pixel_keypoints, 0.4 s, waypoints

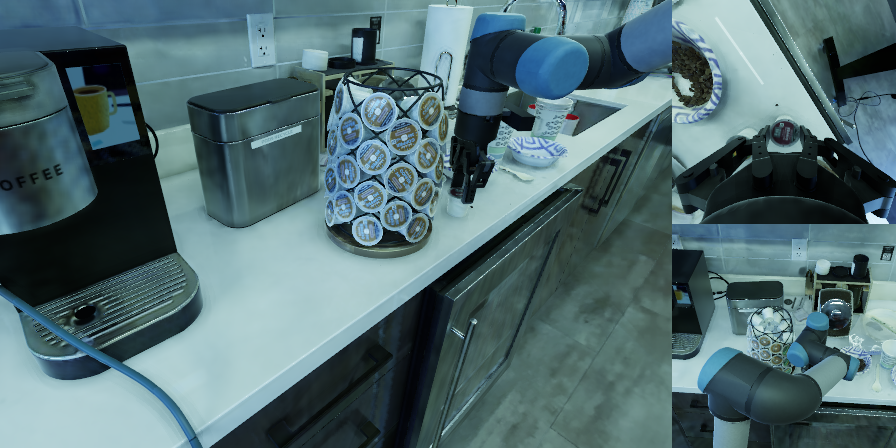R 248 -68 761, -2 84 54, 13 54 -83, 45. Camera 402, 2 -84 -54

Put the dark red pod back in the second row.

R646345491625432466631441509
